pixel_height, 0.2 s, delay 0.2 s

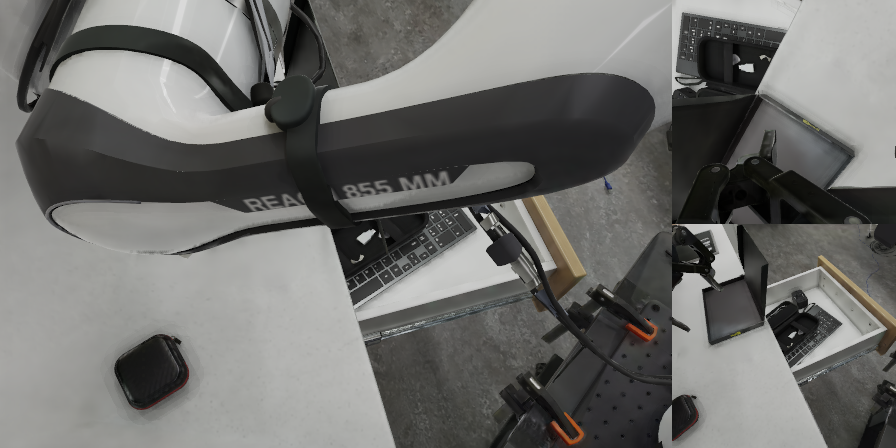R -104 465 281, 21 97 12, -68 24 -70, 81. Camera 632, 0 87 49, 100 0 0

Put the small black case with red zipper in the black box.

R150315124475519507501
